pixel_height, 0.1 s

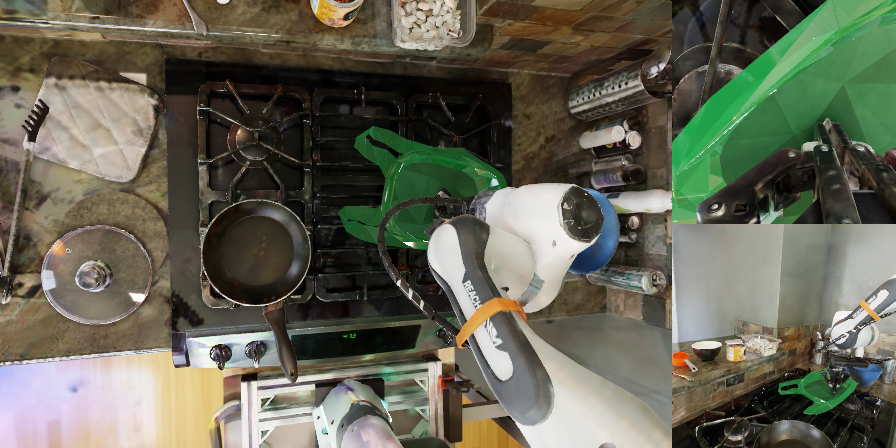R 376 697 6, 0 100 0, -69 0 72, 7. Camera 770, 21 98 -1, 98 -21 0

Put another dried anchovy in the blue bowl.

R448217106500500500493
